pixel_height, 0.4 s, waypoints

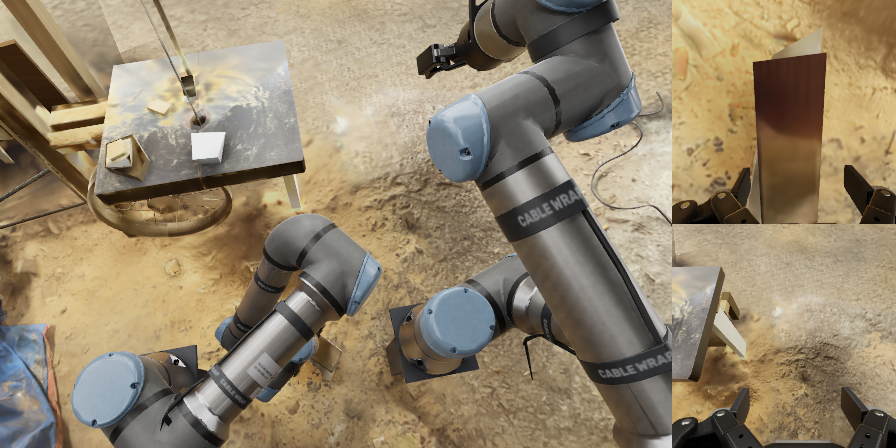R 192 530 510, -10 88 46, 98 1 18, 87. L -86 1332 169, 3 99 15, 56 -15 81, 87. Camera 1455, 0 92 40, 100 0 0

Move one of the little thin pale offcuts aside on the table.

L304314293498509501471
